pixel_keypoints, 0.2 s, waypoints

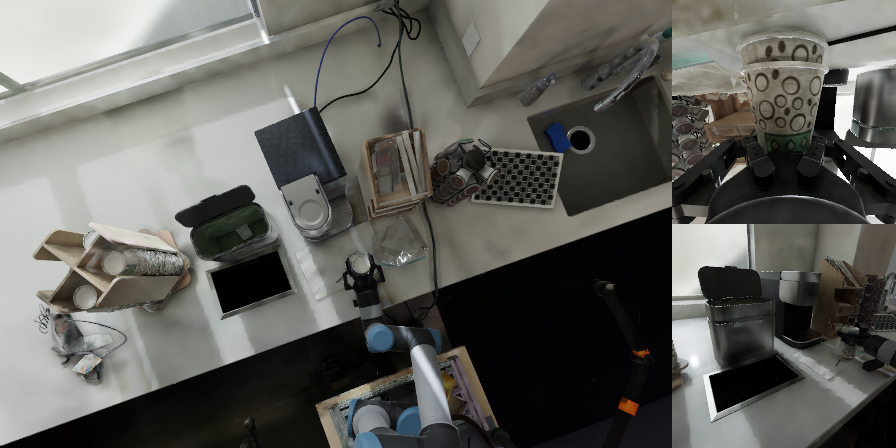R 77 119 1421, -22 -97 11, -97 21 -8, 65. Camera 1531, 0 -11 -99

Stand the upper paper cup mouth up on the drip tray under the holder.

R532605482534549482513556482
